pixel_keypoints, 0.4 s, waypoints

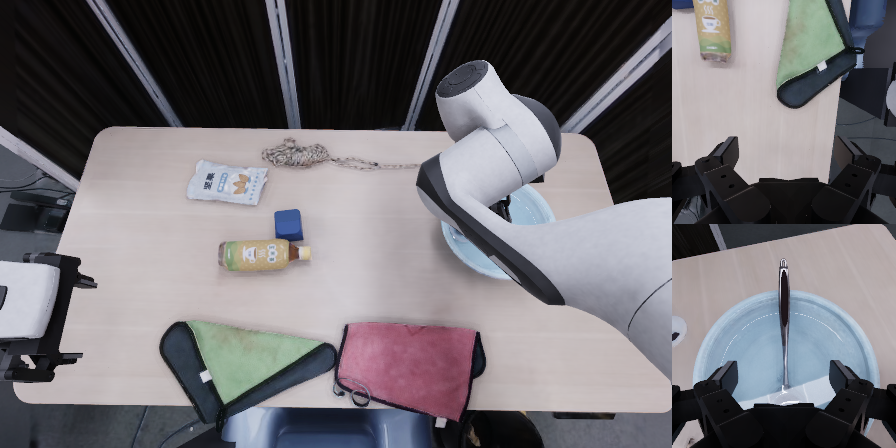R 345 -46 677, 55 45 71, -27 90 -35, 81. L -347 130 457, -2 35 94, 4 94 -35, 85. Camera 793, 1 -37 -93

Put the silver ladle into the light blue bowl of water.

R658417493670434500667503495
